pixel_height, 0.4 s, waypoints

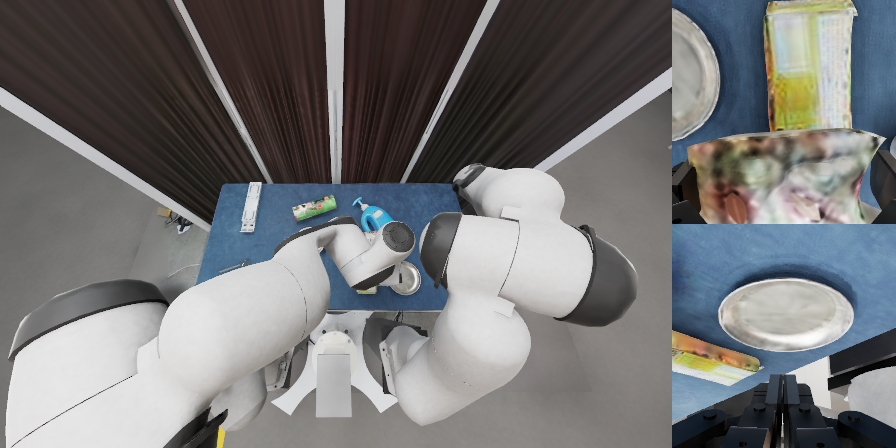R 357 763 198, -55 68 -48, 65 -1 -76, 1. L 131 734 148, 2 100 3, -100 2 2, 80. Camera 898, -1 93 38, 100 1 0

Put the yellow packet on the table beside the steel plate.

R434251138501501500499 L392276129501531501499
